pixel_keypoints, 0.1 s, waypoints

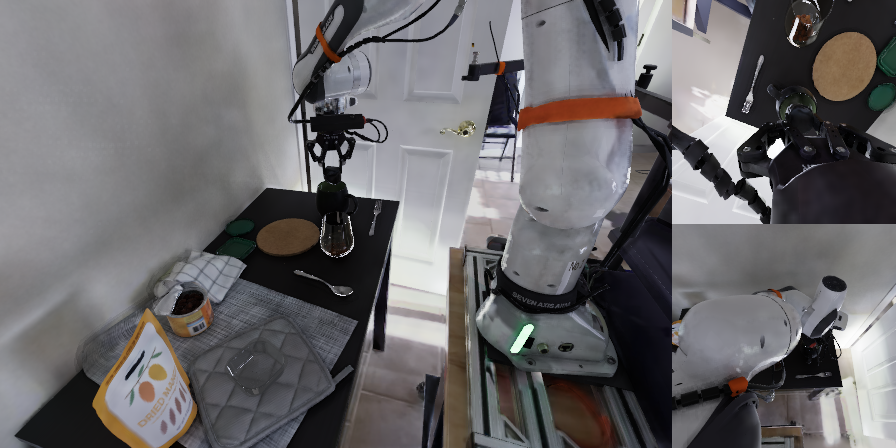R -11 -159 961, 4 84 54, -99 9 -8, 41. Camera 547, -3 -84 -54

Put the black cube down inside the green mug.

R494377521499435518493435521
